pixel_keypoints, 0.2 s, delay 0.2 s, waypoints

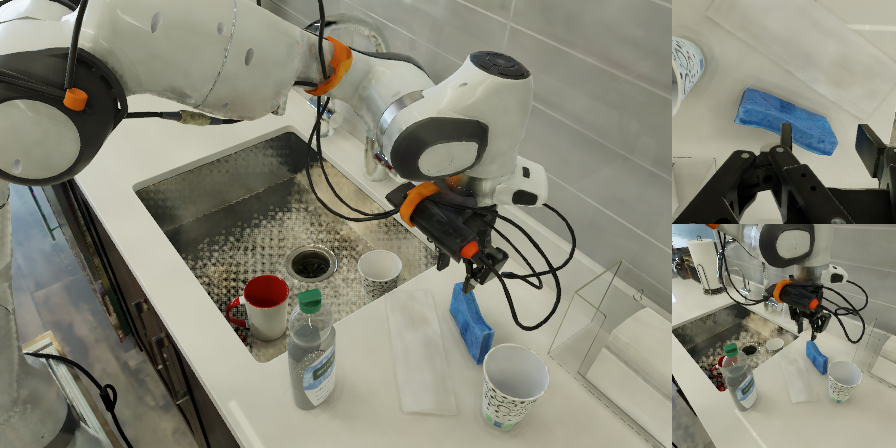R 181 77 873, 0 74 68, -58 -55 60, 52. Camera 798, 0 -73 -68

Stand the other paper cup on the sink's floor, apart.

R659524436663639441624588446
